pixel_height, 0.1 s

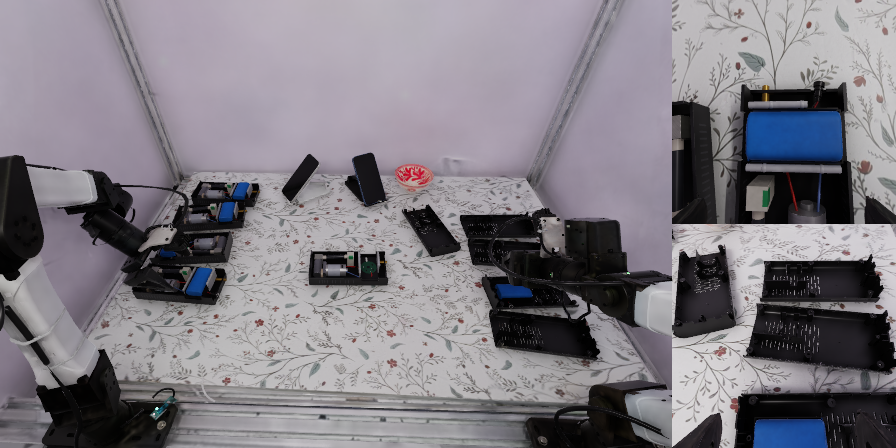R 385 537 473, -3 62 78, 100 1 3, 81. L -364 576 497, 56 83 1, -10 8 -99, 93. Camera 643, -1 67 74, 100 1 0

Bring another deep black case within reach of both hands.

R526262106500500500499 L178272059496501499501
